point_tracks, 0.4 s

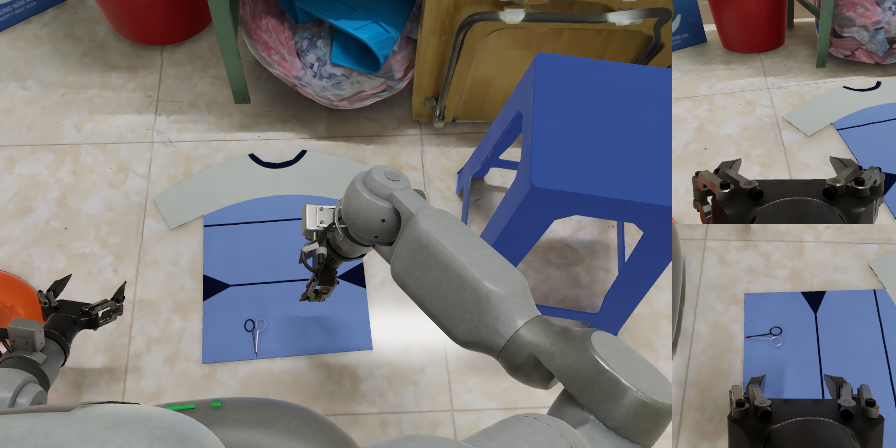R -57 95 1064, -39 40 83, -5 -91 42, 66. L -417 97 1098, 10 -49 86, 99 12 -4, 97. Camera 1167, 0 -44 -90
0: (329.1, 254.2, 0.964)
1: (303.0, 304.3, 1.046)
2: (301.8, 256.3, 1.082)
10: (65.6, 322.9, 0.995)
11: (130.4, 283.9, 1.096)
12: (65.3, 275.4, 1.101)

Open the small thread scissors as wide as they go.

0: (309.2, 254.0, 0.980)
1: (296.2, 305.0, 1.064)
2: (282.9, 265.3, 1.092)
